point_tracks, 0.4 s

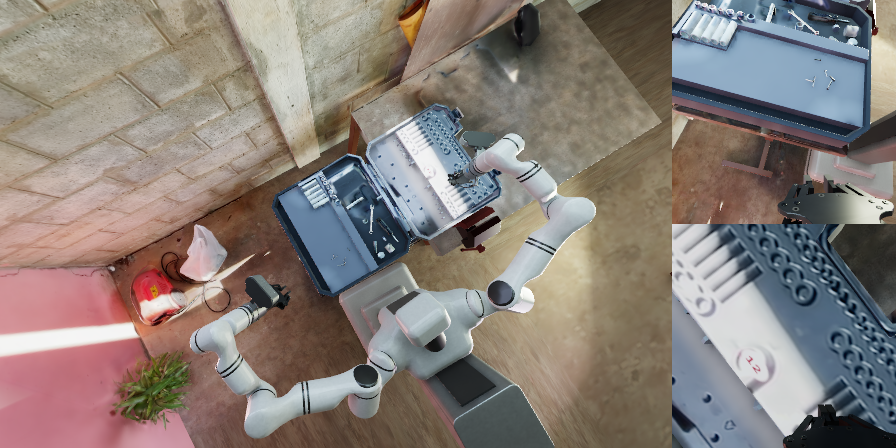R 442 -155 1040, 0 13 99, 100 9 -1, 3. L -172 227 937, 35 -10 93, 70 69 -19, 19. Camera 1086, 0 -12 -99
0: (468.8, 173.0, 0.921)
1: (450.4, 182.7, 1.040)
2: (456.6, 183.2, 1.039)
10: (264.5, 304.1, 0.825)
11: (289.1, 295.3, 0.933)
12: (281.5, 286.8, 0.940)

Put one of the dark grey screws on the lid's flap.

0: (465.5, 175.2, 0.944)
1: (448.3, 184.4, 1.063)
2: (453.5, 184.9, 1.063)
10: (264.4, 304.1, 0.825)
11: (289.1, 295.3, 0.933)
12: (281.4, 286.8, 0.940)
